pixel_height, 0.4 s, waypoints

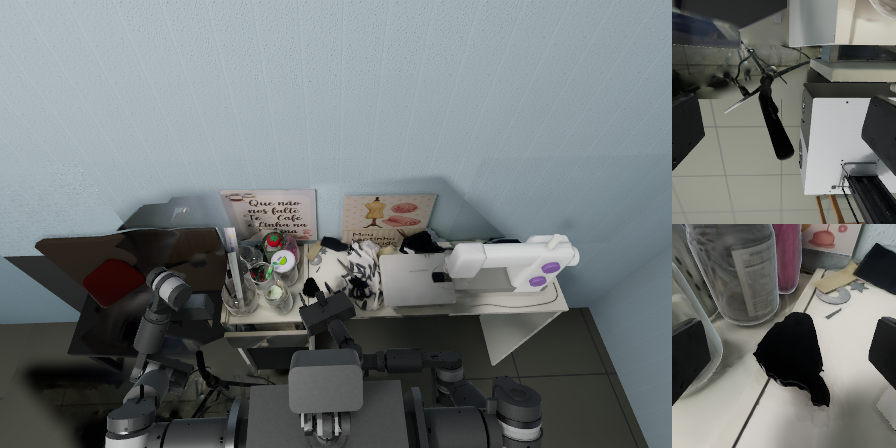R -60 1220 561, -39 44 81, 90 -1 43, 86. L -429 1194 442, 3 100 -2, 100 -2 4, 86. Camera 1293, 1 82 57, 100 -1 0

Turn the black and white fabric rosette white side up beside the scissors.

R309288023532500515500
